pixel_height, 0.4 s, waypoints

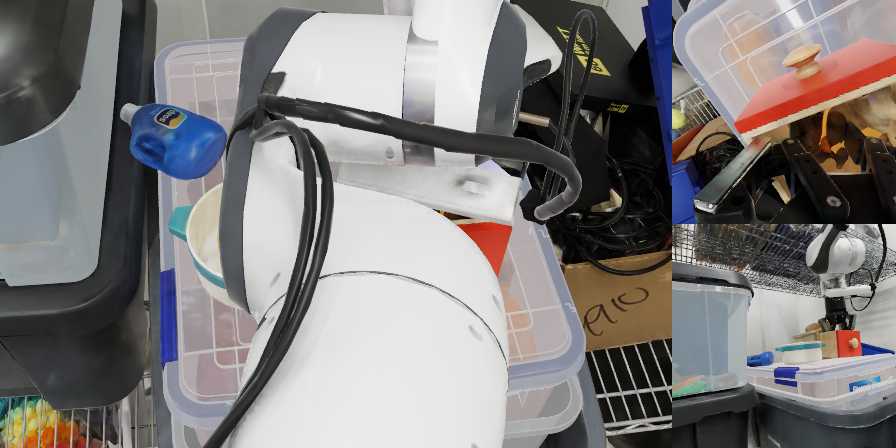R 104 692 557, 10 99 9, -95 6 32, 43. Camera 1009, 0 79 61, 100 0 0

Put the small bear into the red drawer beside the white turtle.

R445202328500500501515
